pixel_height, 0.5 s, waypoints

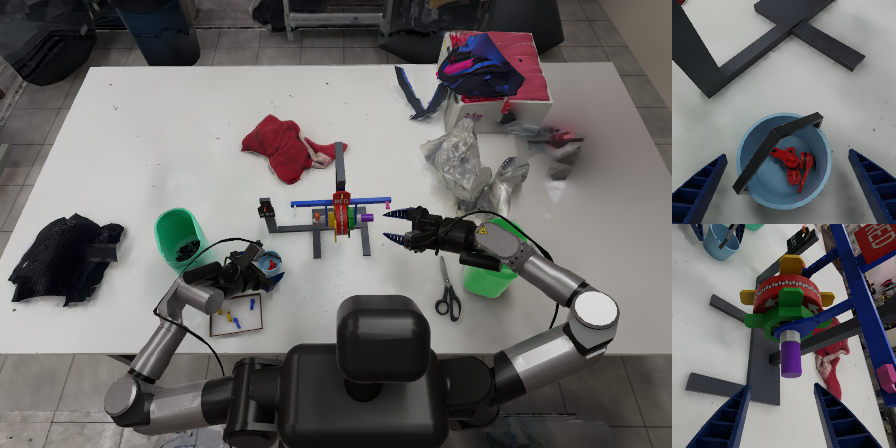R 137 986 580, -83 40 40, -3 -74 67, 51. L -217 1126 522, 50 64 58, 76 0 -65, 101. Camera 1157, -1 86 51, 100 1 0

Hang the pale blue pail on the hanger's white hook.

R388225171500500500499 L270265018500500500459
